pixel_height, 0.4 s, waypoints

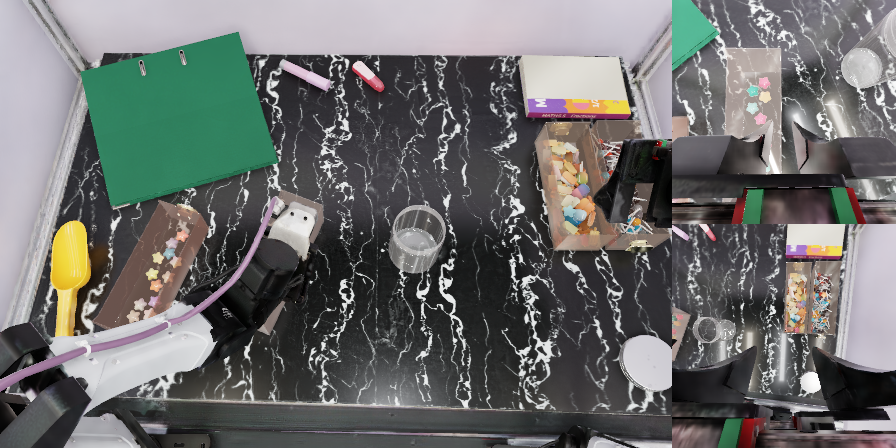R 376 605 315, -7 70 71, 100 7 3, 87. L -82 795 294, 31 61 73, 92 0 -39, 33. Camera 850, -2 91 42, 100 2 0

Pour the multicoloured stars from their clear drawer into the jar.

R636194245 L300260046503501499467
